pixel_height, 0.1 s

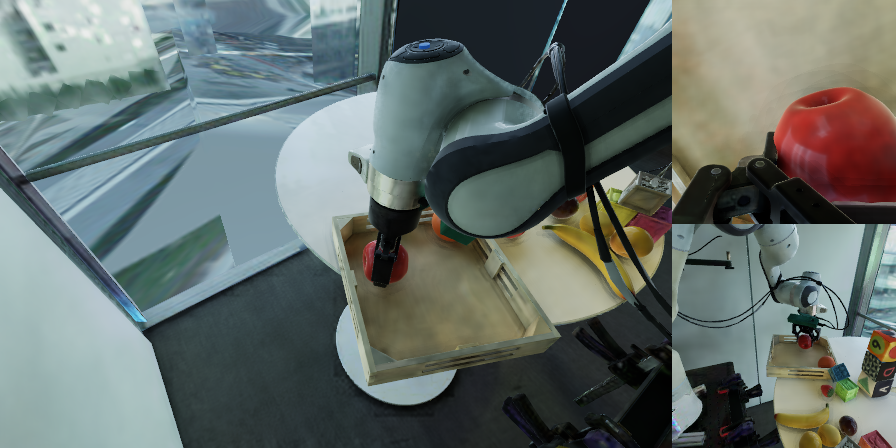R 85 452 339, 0 100 -1, -27 -1 -96, 73. Camera 498, 0 72 70, 100 0 0

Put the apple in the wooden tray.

R384265047500500500461
